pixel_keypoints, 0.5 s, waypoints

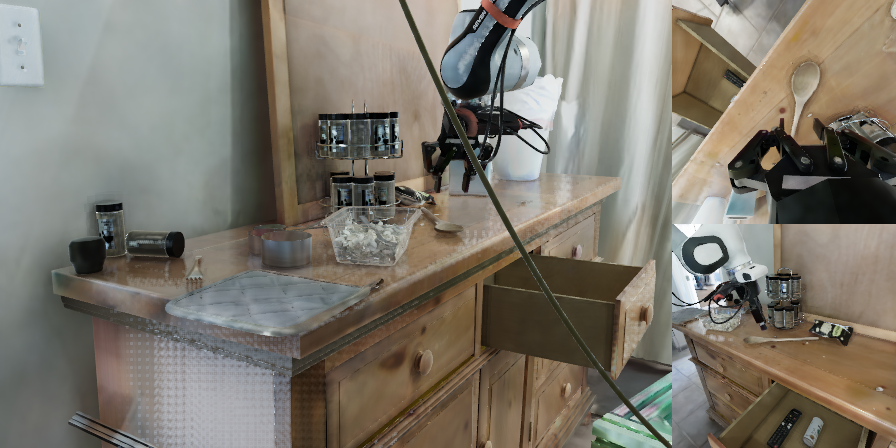R 234 -75 1304, -6 89 45, -99 2 -16, 54. Camera 547, 0 -98 -19

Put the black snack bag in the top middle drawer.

R612362503623445501590446508
